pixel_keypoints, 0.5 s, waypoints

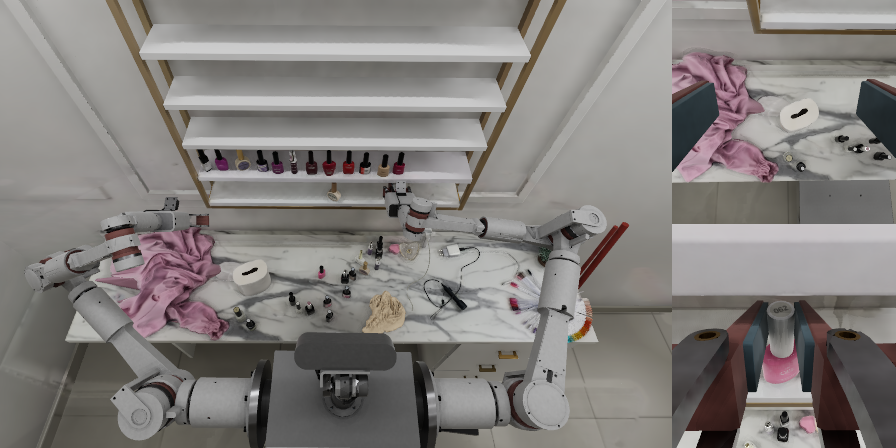R 181 -121 1156, 0 -45 89, 100 1 1, 16. L -376 -10 963, 2 -3 100, 100 -1 -2, 78. Camera 1359, 1 -55 -83

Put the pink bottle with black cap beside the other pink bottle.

R564469494550445494566446494 L335496500375494500338495500
